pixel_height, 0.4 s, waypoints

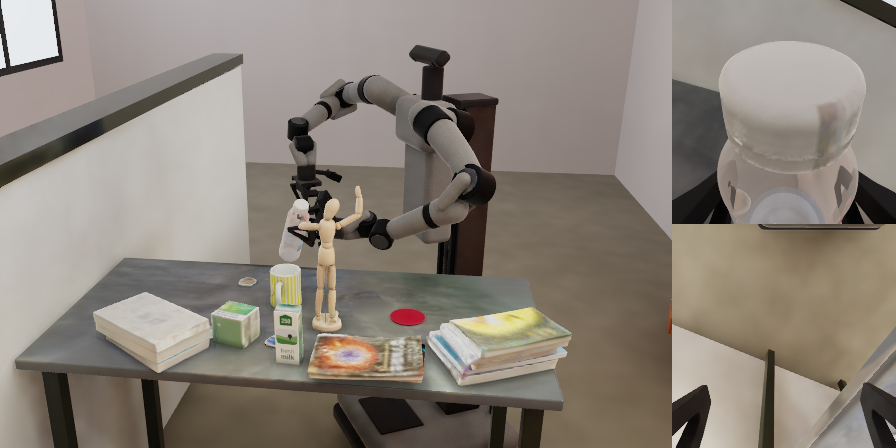R -89 684 2026, 1 100 -3, 35 -3 -93, 89. L -109 631 1737, -97 -4 26, 25 -36 90, 56. Camera 819, 0 34 94, 100 0 0

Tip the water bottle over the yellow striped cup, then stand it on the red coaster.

L290222195543476515459
